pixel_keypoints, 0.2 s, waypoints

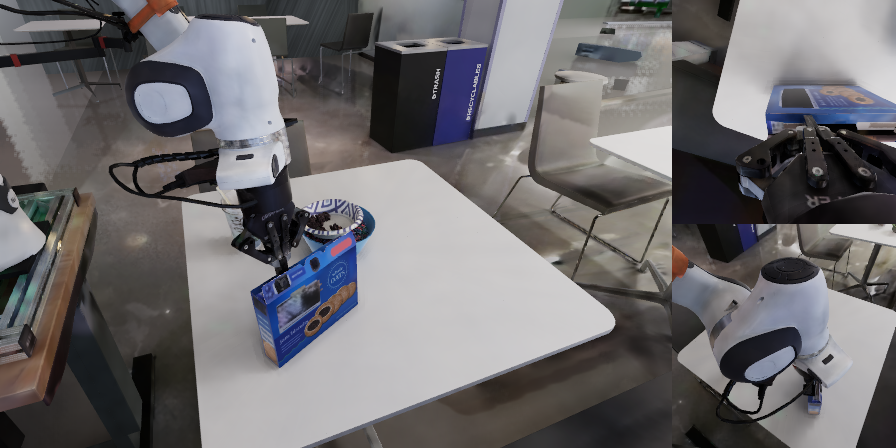R -84 70 583, 11 87 47, 70 -41 59, 0. Camera 553, 1 -82 -57

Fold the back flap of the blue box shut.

R433428453436543468449531474
